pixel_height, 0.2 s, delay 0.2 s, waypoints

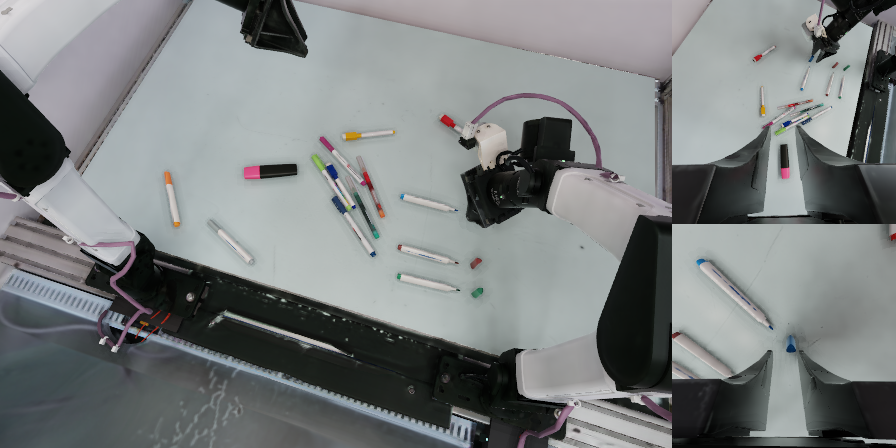R 258 675 323, -25 87 43, 88 2 48, 33. L -51 427 476, 89 46 -2, 6 -16 -99, 30. Camera 712, 0 92 40, 100 0 0

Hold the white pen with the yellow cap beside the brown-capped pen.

R476177105504487493501 L277036291502497497501
